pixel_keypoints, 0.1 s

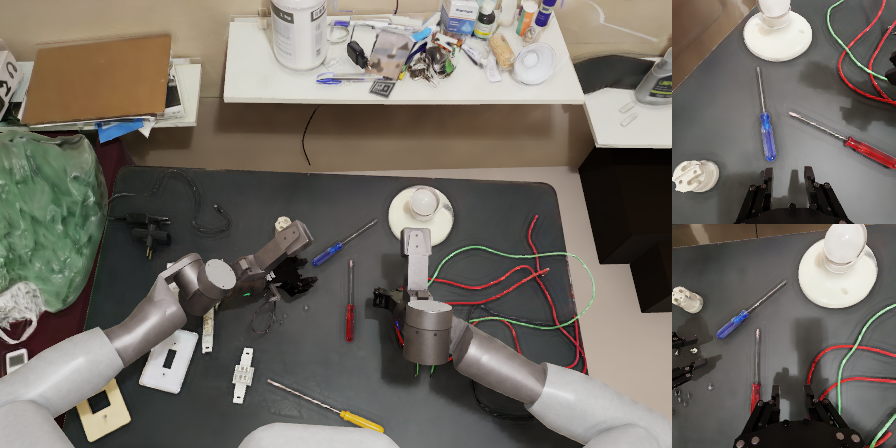R 102 129 1149, -14 -11 98, 99 9 15, 26. L -59 94 1213, 61 -1 79, 48 80 -36, 35. Camera 1198, 0 -42 -91

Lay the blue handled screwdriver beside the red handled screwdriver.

R570626500540601499567604500 L439566509485571511472542509
